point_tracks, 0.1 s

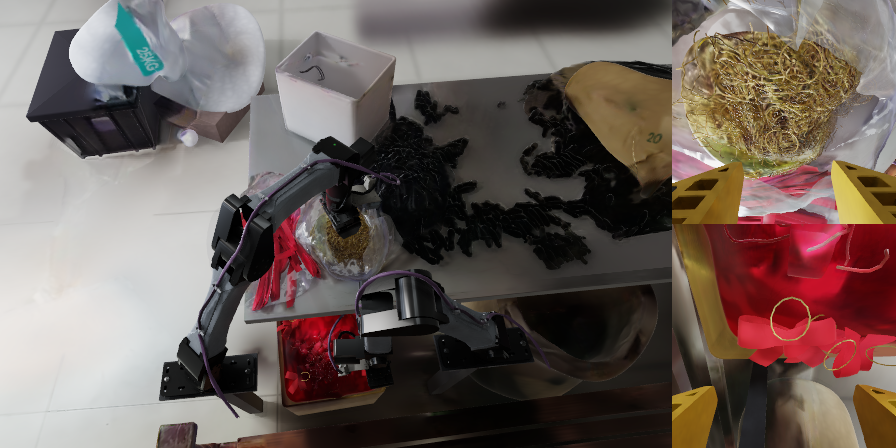R 107 372 1046, 6 46 89, -18 -87 46, 83. L 12 -2 949, 5 53 84, 45 74 -49, 52. Camera 915, -1 -52 -85
0: (376.7, 354.1, 0.940)
1: (379.9, 381.4, 1.023)
2: (371.1, 342.1, 1.070)
10: (338.9, 194.0, 0.847)
11: (347.6, 234.4, 0.931)
12: (334.3, 212.6, 0.966)

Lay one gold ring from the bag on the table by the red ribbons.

0: (372.1, 354.8, 0.950)
1: (373.4, 381.5, 1.034)
2: (365.2, 342.6, 1.080)
10: (339.3, 197.9, 0.860)
11: (345.8, 237.3, 0.945)
12: (333.2, 215.5, 0.979)
